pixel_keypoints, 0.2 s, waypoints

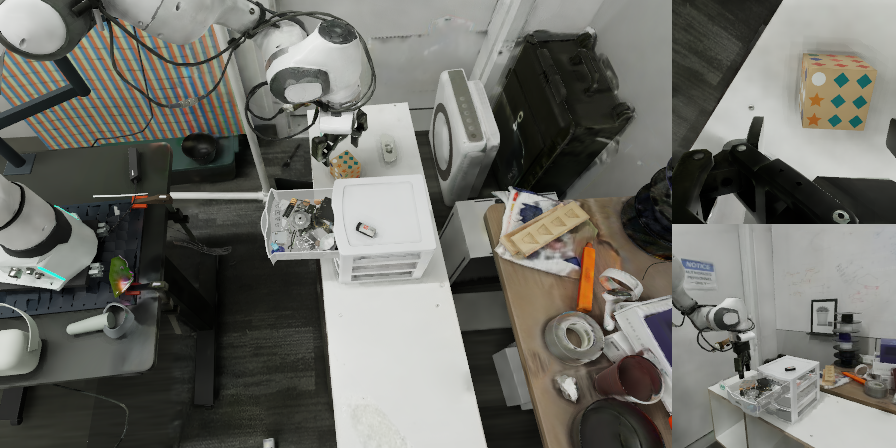R 10 -168 1046, 2 48 87, 77 -57 30, 88. Camera 1263, 0 -45 -89

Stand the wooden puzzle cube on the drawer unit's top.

R510352526492418526527382525
